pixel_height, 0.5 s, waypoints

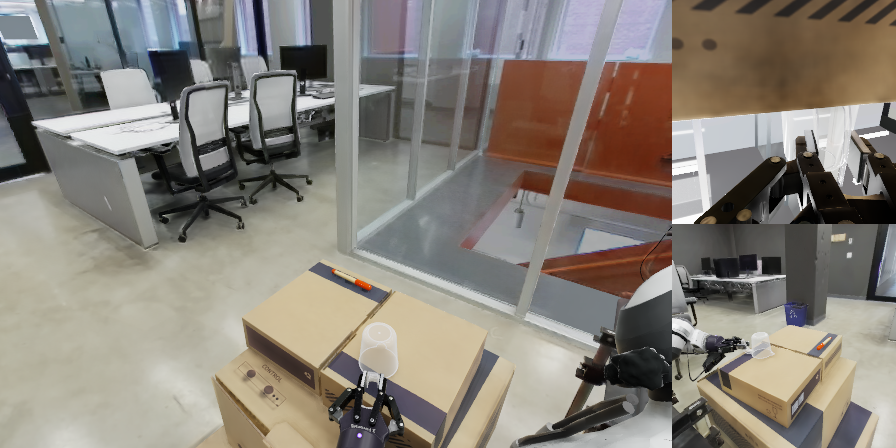R 60 574 456, 25 -4 97, -97 2 25, 24. Camera 613, -1 47 88, 100 2 0

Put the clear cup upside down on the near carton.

R372381034501499501477
